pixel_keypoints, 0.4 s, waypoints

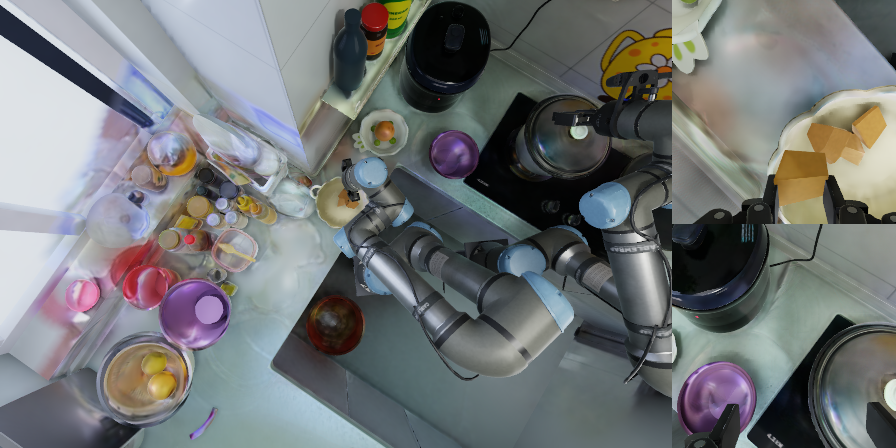R 597 -278 804, -4 -39 92, 100 -9 0, 88. L 36 -142 1084, -15 -4 99, 23 97 7, 34. Camera 1202, 0 -10 -100

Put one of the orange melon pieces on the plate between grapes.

L543373554530391546528373543
